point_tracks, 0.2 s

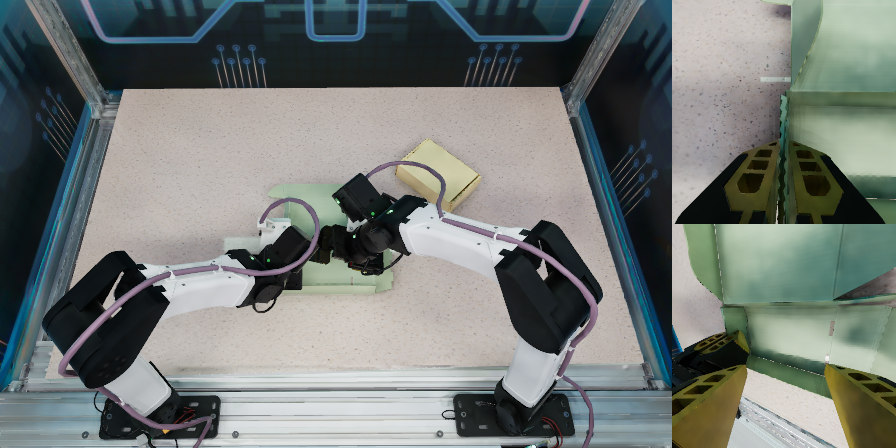R 1 70 980, -45 34 83, 89 22 39, 76. L -113 81 1019, -1 -8 100, 100 0 1, 6. Camera 951, 0 -50 -86
0: (367.9, 241.3, 0.881)
1: (313.3, 256.0, 0.961)
2: (358.6, 266.0, 0.999)
10: (271.8, 276.1, 0.899)
11: (285.4, 265.3, 1.019)
12: (272.0, 265.2, 1.019)

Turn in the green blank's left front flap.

0: (368.1, 244.7, 0.893)
1: (316.3, 262.6, 0.975)
2: (361.3, 271.9, 1.008)
10: (271.7, 276.1, 0.899)
11: (284.8, 265.2, 1.019)
12: (272.4, 265.2, 1.019)
